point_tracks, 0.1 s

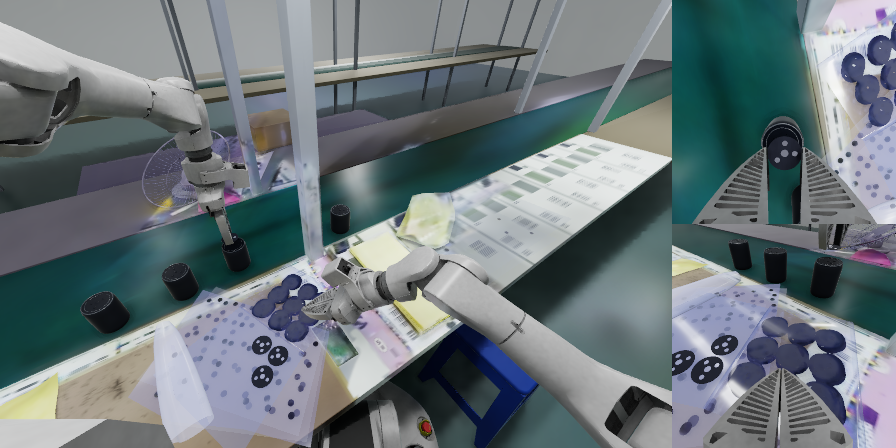R -72 217 682, -70 39 60, 30 -60 74, 0. L -309 31 775, 1 78 63, 37 58 -73, 42. Base. Camera 627, -1 -78 -62
0: (341.5, 299.9, 0.610)
1: (305.9, 313.8, 0.675)
2: (309.0, 307.1, 0.690)
10: (215.8, 199.6, 0.699)
11: (228.7, 241.5, 0.752)
12: (227.1, 228.3, 0.797)
base: (0.000, 0.000, 0.000)

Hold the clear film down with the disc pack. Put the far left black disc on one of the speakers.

0: (341.4, 299.8, 0.611)
1: (305.9, 313.7, 0.675)
2: (308.9, 307.1, 0.690)
10: (216.1, 199.9, 0.702)
11: (228.8, 241.2, 0.756)
12: (227.3, 228.8, 0.798)
